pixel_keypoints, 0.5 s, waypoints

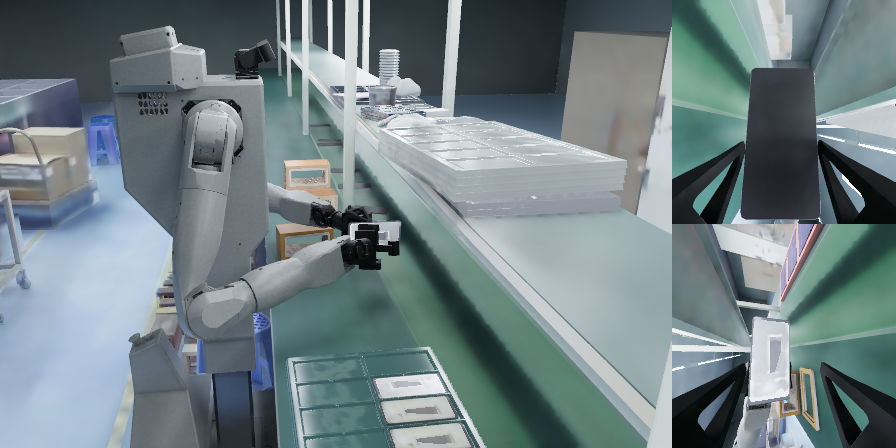R 126 64 1815, 45 -7 89, 3 100 6, 90. L 103 29 1920, 68 28 -68, 1 -93 -38, 85. Camera 882, 0 -94 -34

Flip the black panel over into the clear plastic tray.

R525533516540494511540550518 L506498496532491497531531494
